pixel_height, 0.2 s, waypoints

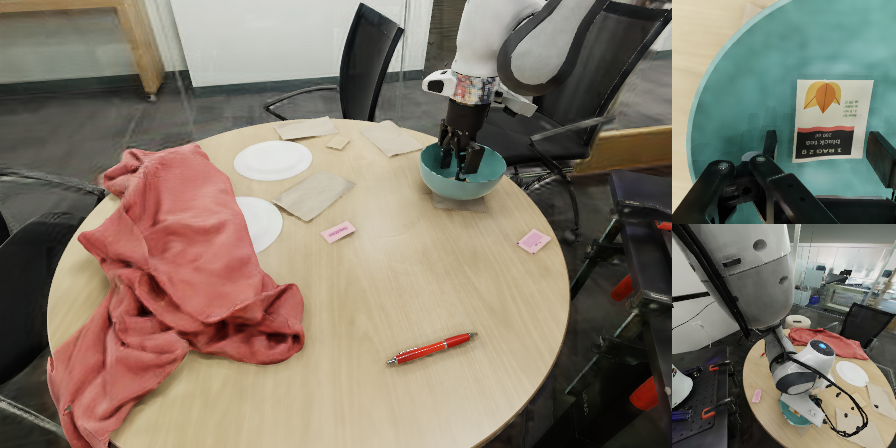R 245 426 660, 0 100 0, 18 0 -98, 68. Camera 459, -1 65 76, 100 1 0

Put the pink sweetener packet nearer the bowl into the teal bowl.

R451158080500495500501
